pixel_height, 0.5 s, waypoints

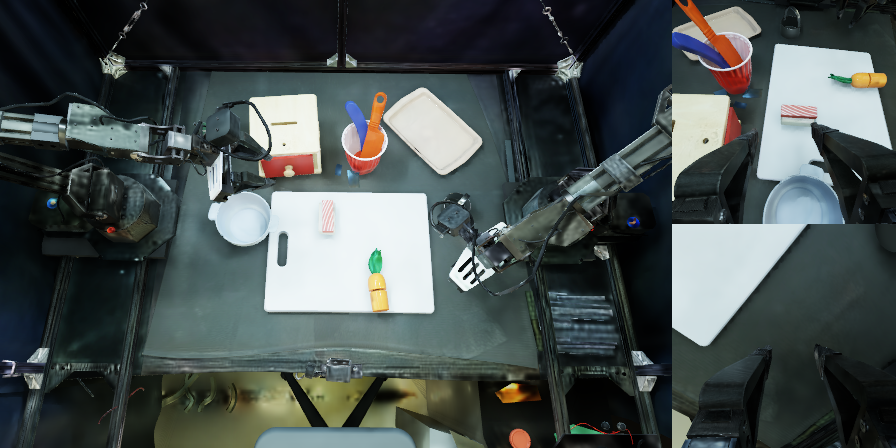R 275 833 196, -6 100 7, 74 0 68, 35. L -121 693 348, 83 55 8, 13 -6 -99, 46. Camera 894, 1 94 33, 100 -1 0

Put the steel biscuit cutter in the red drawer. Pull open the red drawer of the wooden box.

R462255078516437486498 L282175159532535566501
